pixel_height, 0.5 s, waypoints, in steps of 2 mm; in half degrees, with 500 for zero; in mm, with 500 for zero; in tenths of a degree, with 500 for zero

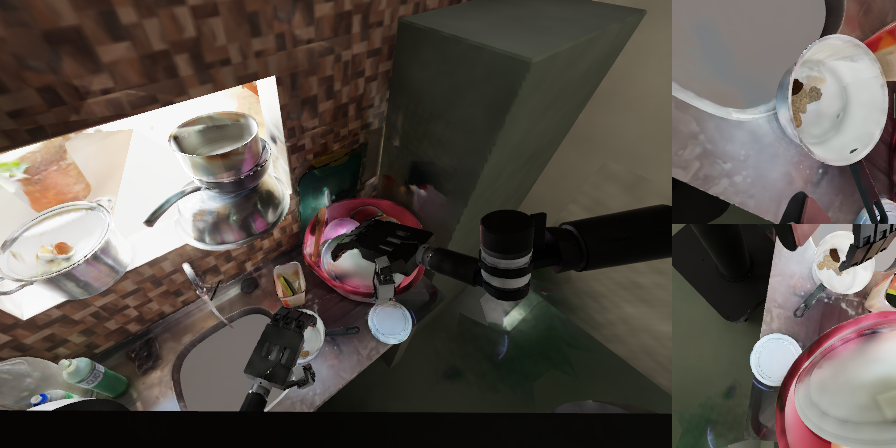R 90 641 363, -79 55 -29, 10 56 82, 117, tips -37 85 167, 69 210 227, 67 239 202, 66 258 170. L -105 888 271, 88 41 23, 39 -37 -84, 101, tips -30 -94 161, 20 -202 202, 15 -227 178, 14 -244 146. Base. Camera 1035, -1 75 66, 100 1 0

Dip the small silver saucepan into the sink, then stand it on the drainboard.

R375285197500500500500t499500500i499500500m499500500r499500500 L306352065500500500464t504497497i463536474m461538475r463538478 B500500500
